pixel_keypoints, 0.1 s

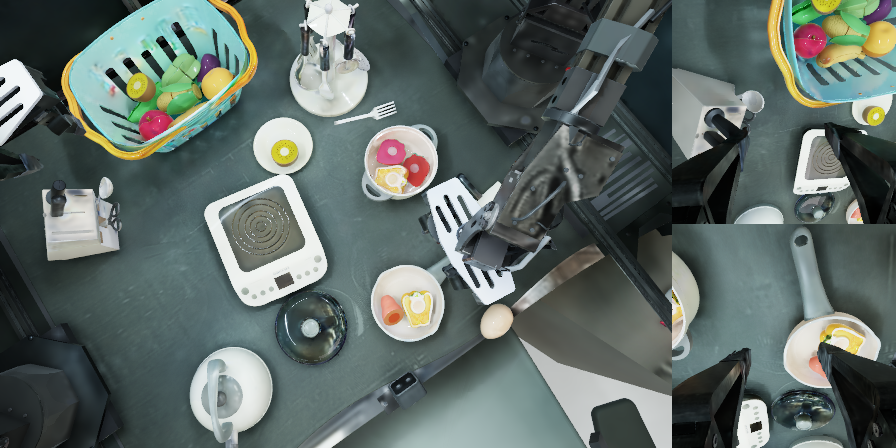R 146 36 614, -5 15 99, 43 90 -12, 50. L -338 -94 517, 7 -5 100, 81 -58 -9, 60. Camera 716, 1 -17 -99

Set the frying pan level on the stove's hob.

R650550513605533509635586511 L135360500247352499195414500
